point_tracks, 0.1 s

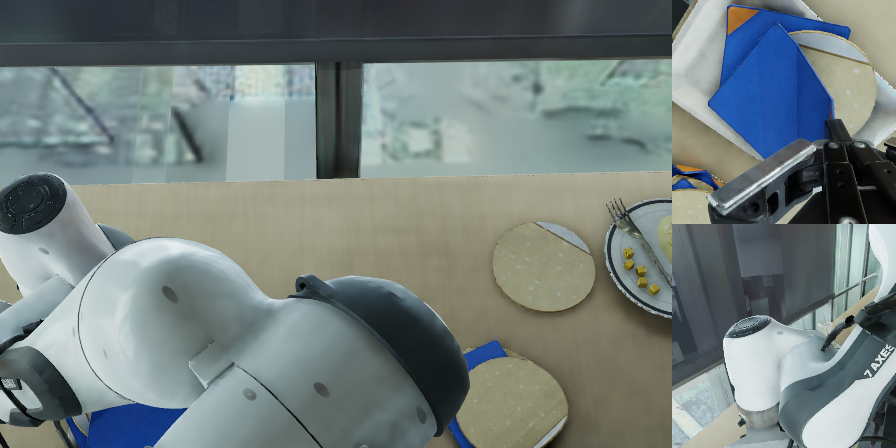R -258 154 1230, 2 51 86, -69 -62 38, 2. Camera 1211, 0 -53 -85
0: (85.9, 313.8, 1.127)
1: (114.4, 366.5, 1.226)
2: (102.7, 353.8, 1.234)

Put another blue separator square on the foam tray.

0: (81.3, 310.3, 1.139)
1: (107.9, 365.3, 1.236)
2: (97.3, 353.4, 1.244)
